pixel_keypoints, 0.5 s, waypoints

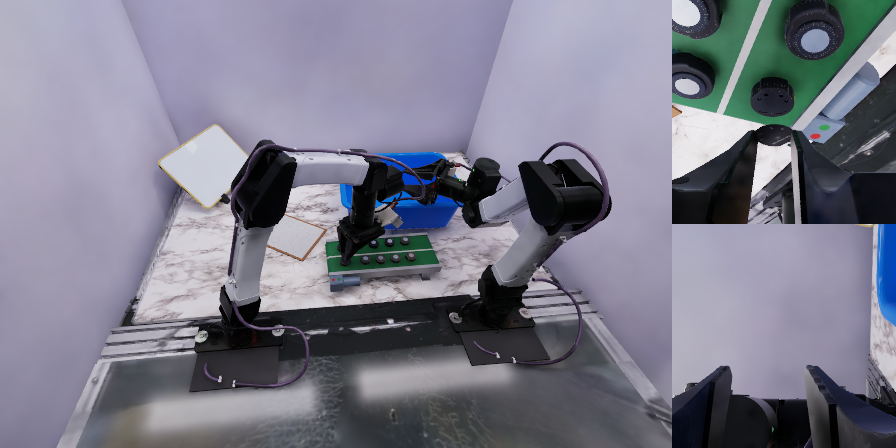R 193 -120 852, -86 -38 33, -10 76 64, 46. L 32 71 828, -2 75 67, 51 58 -64, 22. Camera 710, 0 -73 -68

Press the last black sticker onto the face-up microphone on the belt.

R615457500574419503568447497 L514494514516551517509539509
